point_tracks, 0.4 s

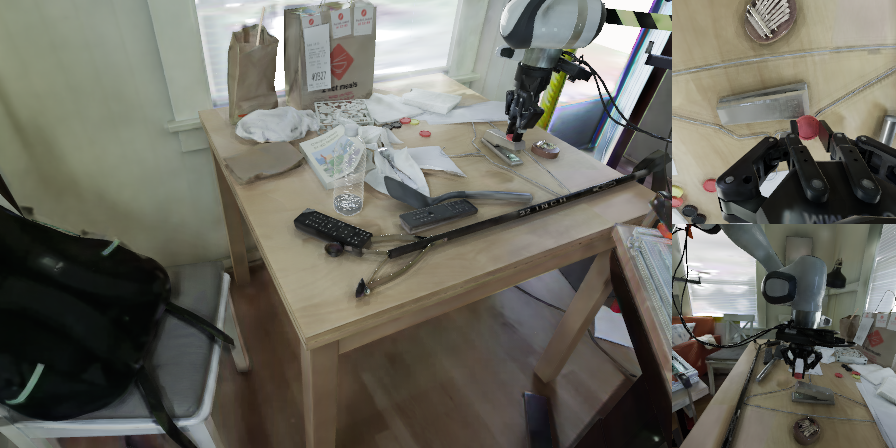R 437 -220 1032, -3 80 60, 13 60 -79, 30. Camera 557, 2 -77 -63
0: (529.6, 85.1, 0.960)
1: (509.9, 129.7, 1.052)
2: (519.5, 138.5, 1.012)

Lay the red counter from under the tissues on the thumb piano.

0: (552.8, 74.1, 0.973)
1: (534.3, 120.7, 1.056)
2: (538.3, 124.2, 1.041)
